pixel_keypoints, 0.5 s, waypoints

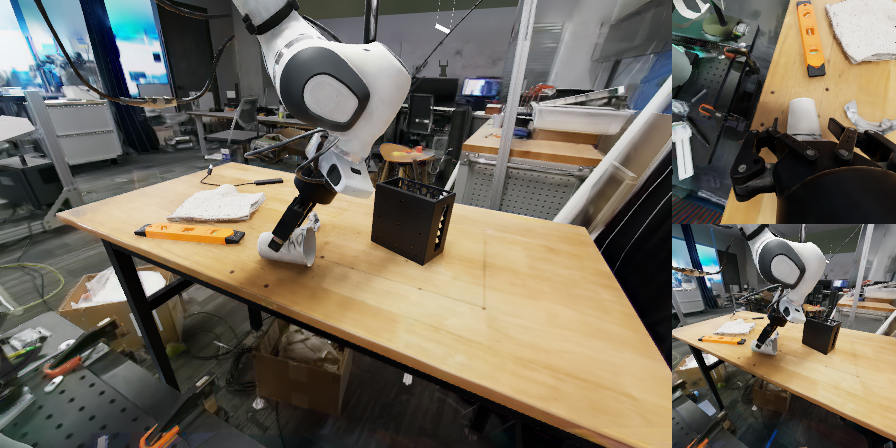R -101 25 553, -53 71 47, 22 -42 88, 88. Camera 322, 3 -90 -44

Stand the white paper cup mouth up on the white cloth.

R477458519438545543455515497
